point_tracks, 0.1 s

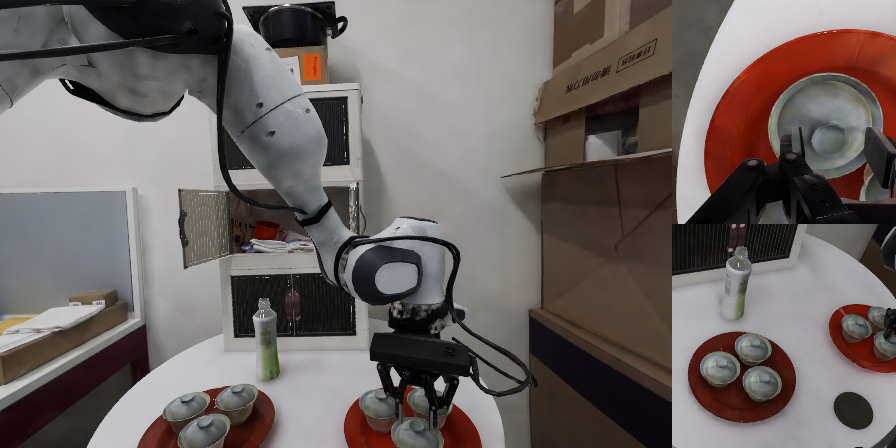R 138 334 498, 3 100 7, -93 0 36, 45. Camera 459, -4 -100 -6
0: (415.6, 350.2, 0.490)
1: (436.2, 422.2, 0.487)
2: (397.3, 413.3, 0.510)

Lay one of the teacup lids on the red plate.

0: (415.9, 354.3, 0.491)
1: (436.6, 426.2, 0.487)
2: (397.7, 417.2, 0.511)
